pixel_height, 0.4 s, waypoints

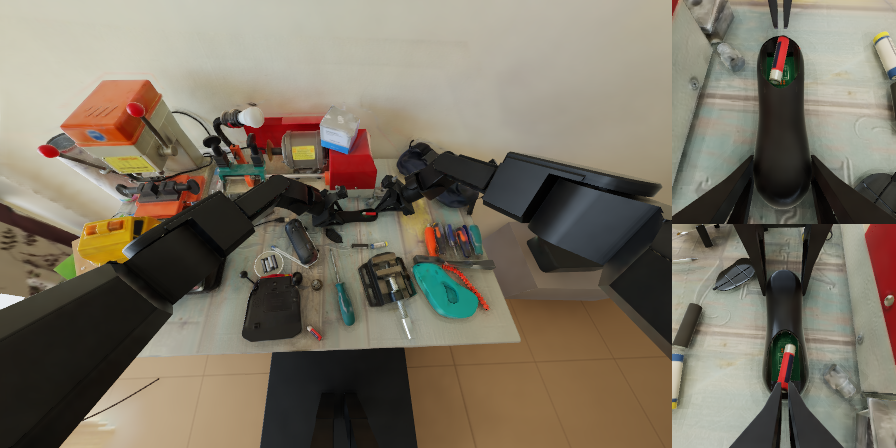R 141 553 367, -71 70 -7, -10 0 100, 5. L 19 581 355, 70 71 7, 9 1 -100, 42. Base. Camera 594, 1 87 49, 100 -1 0

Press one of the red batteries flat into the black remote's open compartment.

R381209039500501499501 L340218010499500502494
